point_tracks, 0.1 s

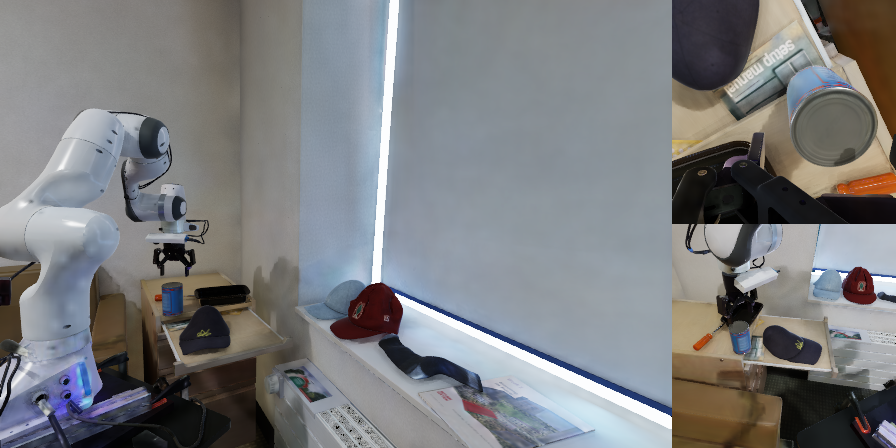R -617 199 1407, -5 99 13, -100 -4 -4, 86. Camera 546, 3 -99 -13
0: (174.4, 245.2, 1.392)
1: (188.7, 276.6, 1.409)
2: (160.6, 275.5, 1.405)

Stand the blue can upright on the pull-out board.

0: (172.5, 246.2, 1.394)
1: (187.4, 277.1, 1.414)
2: (158.8, 276.9, 1.404)
